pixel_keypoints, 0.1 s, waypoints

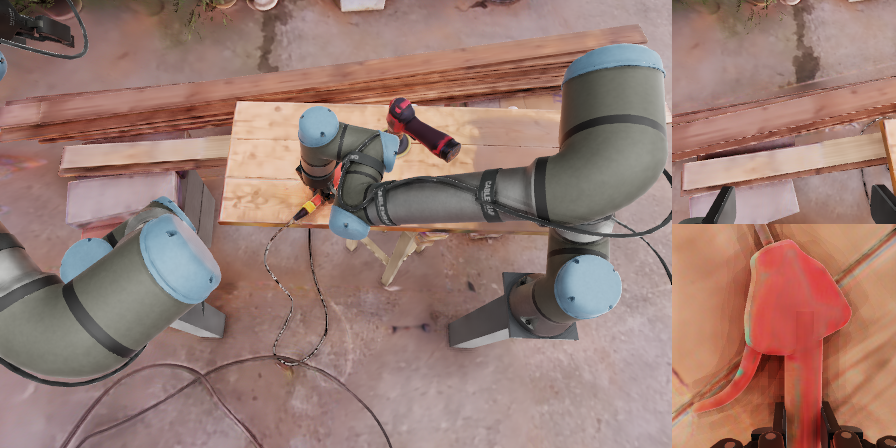R -40 -71 1052, 0 36 93, 76 61 -24, 24. L -537 -342 769, 3 -14 99, 100 5 -2, 88. Camera 1714, 0 -36 -93

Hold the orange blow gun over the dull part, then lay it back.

R483426502474447505495471499
